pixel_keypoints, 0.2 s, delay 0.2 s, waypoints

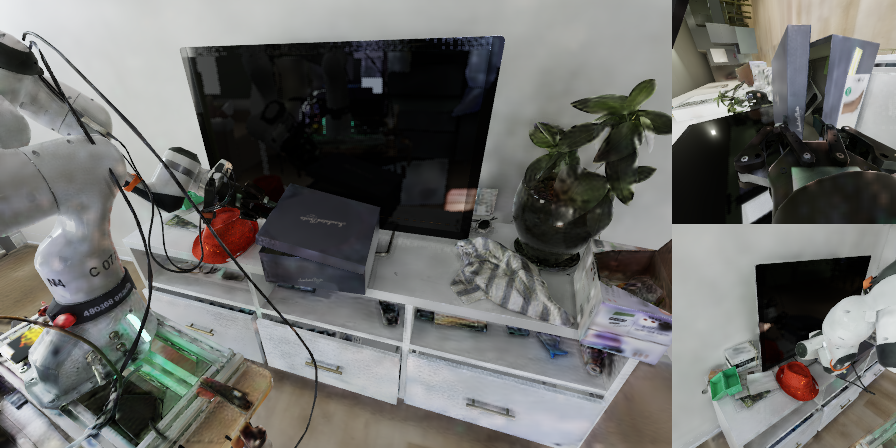R -198 -38 1030, 92 40 2, -31 69 66, 50. Camera 695, -6 -84 -54

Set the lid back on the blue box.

R400466515436483527434493502
